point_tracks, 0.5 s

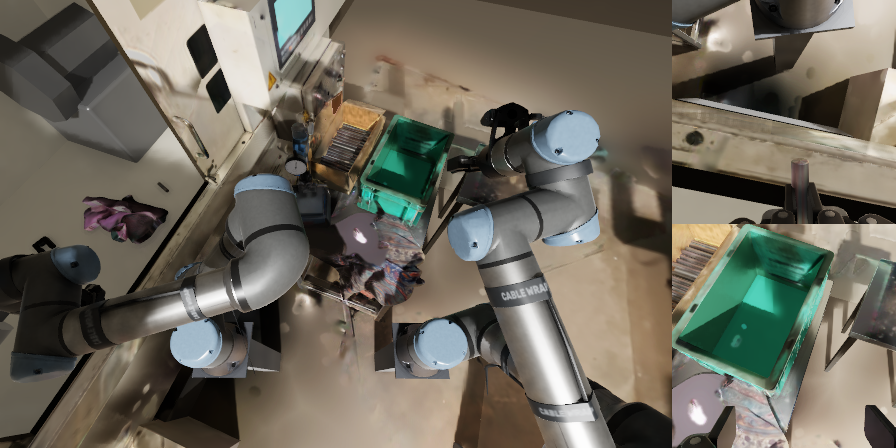R 329 -133 730, 1 -3 100, 100 3 -1, 87. L -593 241 763, 3 49 87, -12 87 -49, 11. Camera 1017, 0 -46 -89
0: (496.8, 160.7, 0.610)
1: (448.8, 169.0, 0.730)
2: (492.9, 170.3, 0.729)
10: (65.5, 306.5, 0.659)
11: (100.9, 324.6, 0.756)
12: (106.9, 312.2, 0.771)

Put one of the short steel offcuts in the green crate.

10: (130.8, 246.0, 0.665)
11: (159.8, 274.1, 0.756)
12: (162.6, 266.9, 0.768)
